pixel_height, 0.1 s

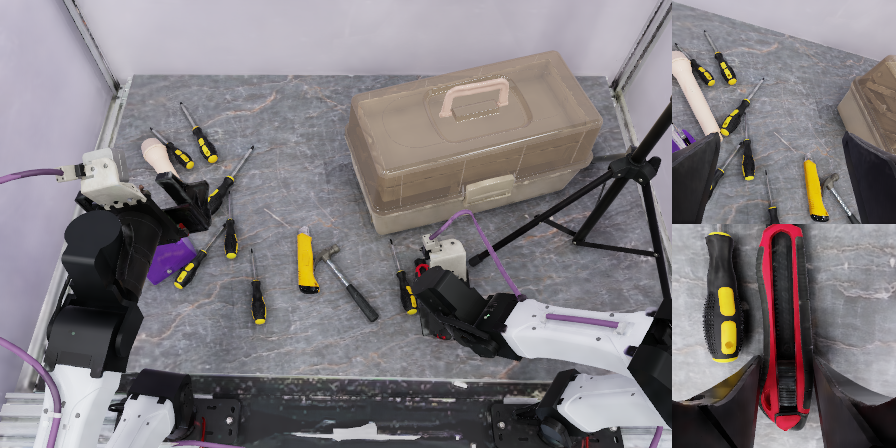R 153 944 362, -14 77 63, 98 0 21, 40. L -249 655 432, 6 16 99, 95 -32 -1, 89. Camera 962, -2 87 50, 100 3 0

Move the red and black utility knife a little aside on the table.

R438309033500500500460 L172191307
